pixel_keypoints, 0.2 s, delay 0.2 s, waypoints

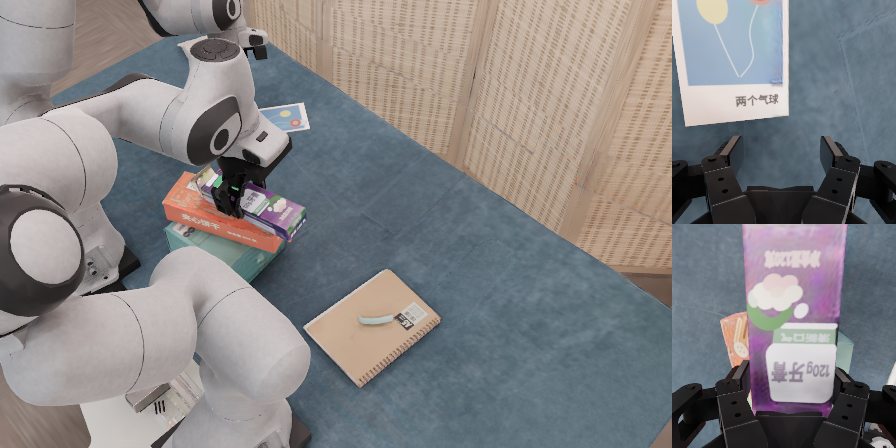R -154 -42 1209, 4 61 79, -53 68 -50, 56. L -223 -252 1589, 8 89 45, 19 43 -88, 62. Camera 1131, 1 -63 -78

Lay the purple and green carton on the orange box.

R380383543393442531385462546 L397261500406346500404331500
